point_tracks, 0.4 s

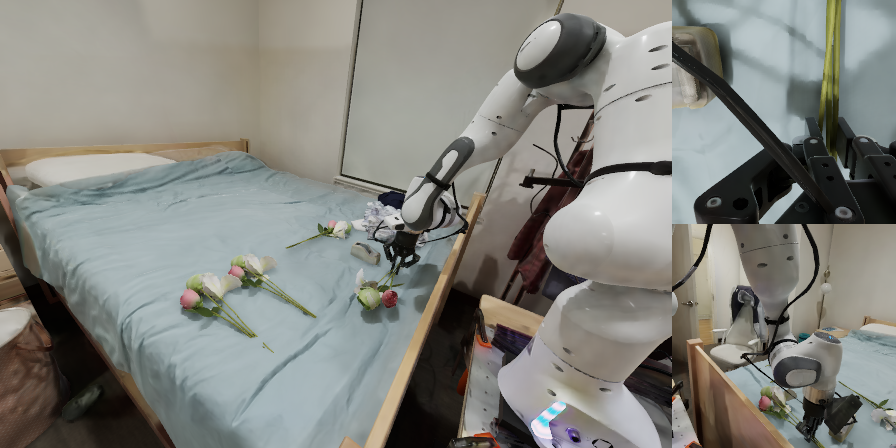R 215 166 898, -18 89 41, 84 36 -40, 16. Camera 537, 10 -90 -42
0: (405.1, 241.0, 0.849)
1: (390.6, 267.6, 0.905)
2: (400.0, 271.9, 0.891)

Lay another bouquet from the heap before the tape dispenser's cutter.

0: (402.2, 242.3, 0.867)
1: (384.2, 266.4, 0.930)
2: (401.4, 274.2, 0.903)
